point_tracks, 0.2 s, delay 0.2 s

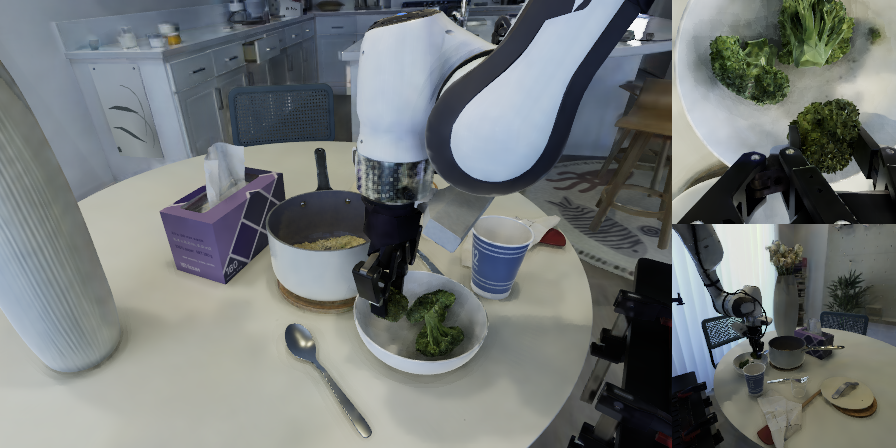R 71 103 540, 3 86 51, -58 43 -70, 43. Camera 435, -3 -86 -51
0: (391.4, 223.6, 0.478)
1: (398.0, 286.1, 0.561)
2: (375.7, 311.9, 0.518)

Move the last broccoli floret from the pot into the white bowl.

0: (395.5, 234.1, 0.485)
1: (396.1, 301.8, 0.554)
2: (387.5, 311.7, 0.538)
